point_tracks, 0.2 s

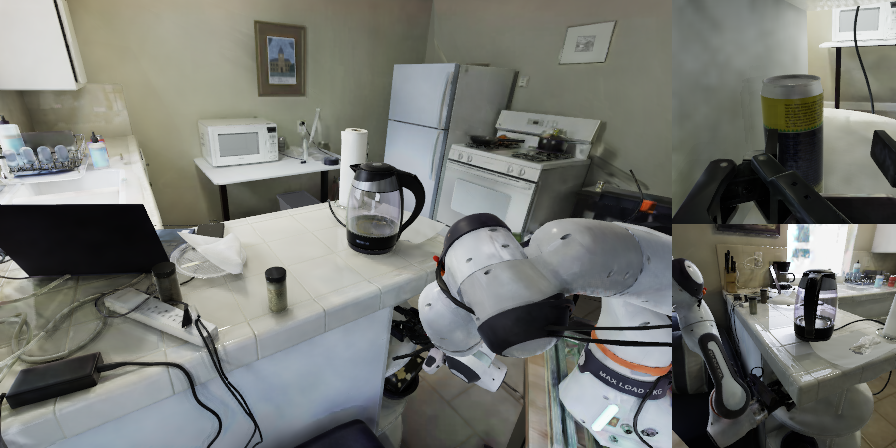R 166 275 1021, -72 -34 61, 69 -22 69, 70. Camera 1044, 3 -91 -42
0: (422.3, 332.5, 0.948)
1: (380.2, 317.6, 0.990)
2: (396.8, 306.1, 1.052)

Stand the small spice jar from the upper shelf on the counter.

0: (424.5, 328.0, 0.948)
1: (380.7, 319.4, 0.977)
2: (394.2, 304.0, 1.044)
